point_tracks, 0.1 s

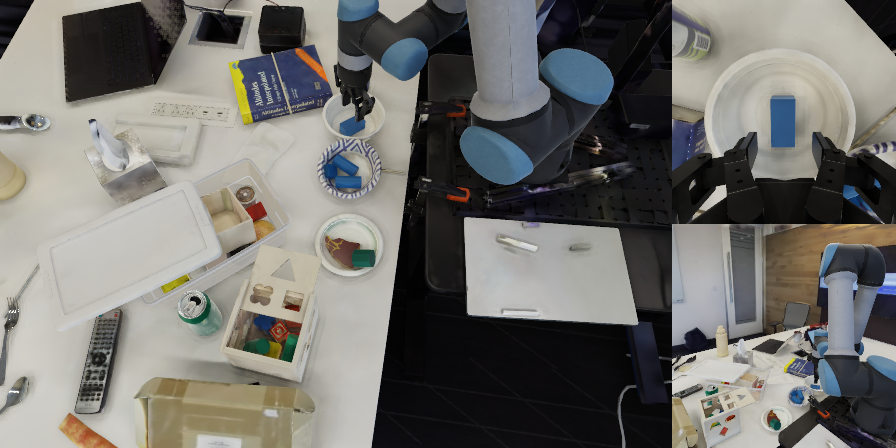R 40 -279 1118, 0 45 89, 53 75 -38, 50. Camera 964, 0 -45 -89
0: (354.6, 70.3, 1.011)
1: (345.0, 98.3, 1.131)
2: (360.9, 117.4, 1.105)

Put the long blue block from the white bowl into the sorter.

0: (355.6, 69.7, 1.012)
1: (345.9, 97.6, 1.132)
2: (361.6, 116.8, 1.106)
